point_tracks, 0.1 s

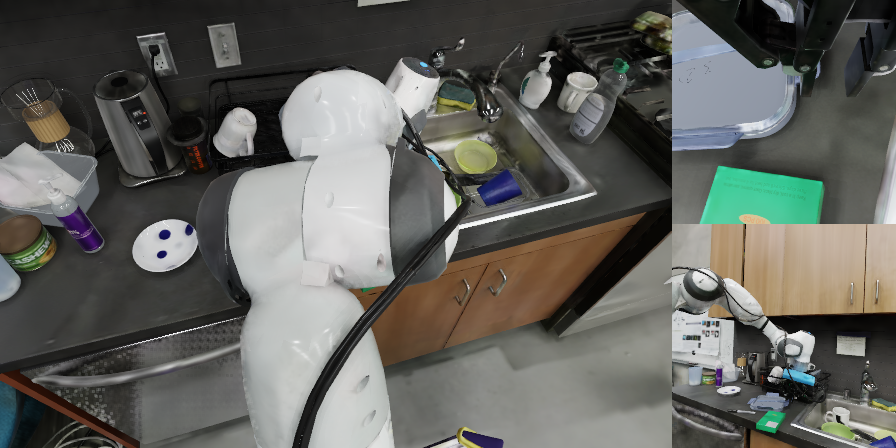R 51 -57 971, -27 60 75, 76 -35 55, 27. Camera 927, 1 -61 -79
0: (376.5, 161.2, 0.881)
1: (350.7, 202.3, 0.959)
2: (366.0, 195.7, 0.984)

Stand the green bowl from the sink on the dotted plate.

0: (389.5, 156.6, 0.881)
1: (366.8, 199.7, 0.960)
2: (380.4, 191.3, 0.985)
